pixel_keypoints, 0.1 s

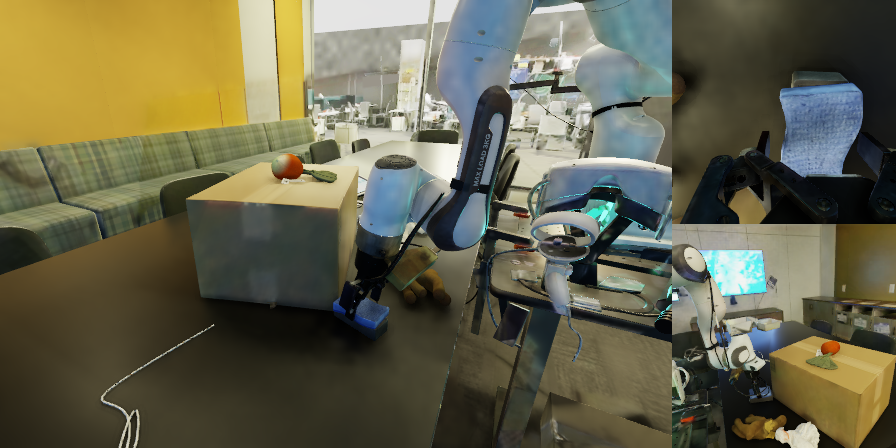R 60 190 712, -13 87 47, -66 28 -69, 85. Camera 483, 0 -93 -37

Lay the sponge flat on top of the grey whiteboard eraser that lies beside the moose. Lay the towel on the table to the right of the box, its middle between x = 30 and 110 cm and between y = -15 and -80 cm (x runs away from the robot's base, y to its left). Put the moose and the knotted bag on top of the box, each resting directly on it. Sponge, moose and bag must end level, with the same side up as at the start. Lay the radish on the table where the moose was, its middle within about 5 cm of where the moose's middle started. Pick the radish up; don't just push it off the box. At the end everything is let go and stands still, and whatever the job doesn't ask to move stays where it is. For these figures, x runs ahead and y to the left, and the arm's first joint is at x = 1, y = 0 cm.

R539548489543599491515630490
